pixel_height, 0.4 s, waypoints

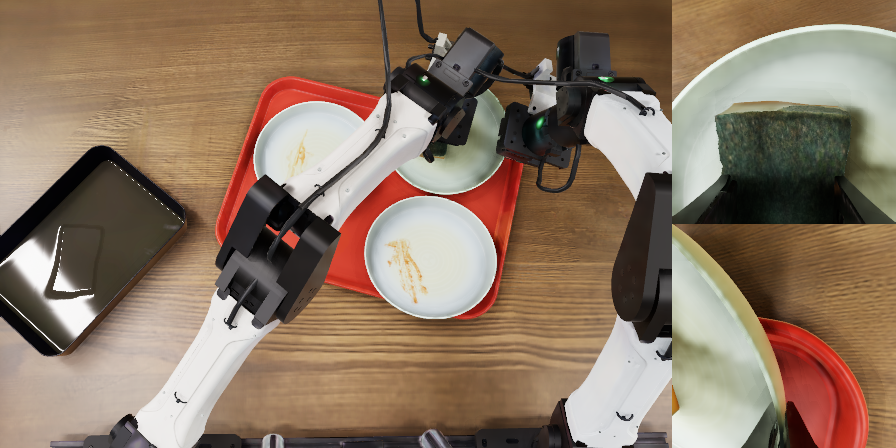R 247 868 400, -29 93 21, 93 33 -16, 4. L 147 852 445, 16 89 43, 96 -4 -28, 43. Camera 901, 0 95 31, 100 0 0

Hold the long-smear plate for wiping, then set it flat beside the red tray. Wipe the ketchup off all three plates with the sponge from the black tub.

R504151031499500499496 L433136034501500500490
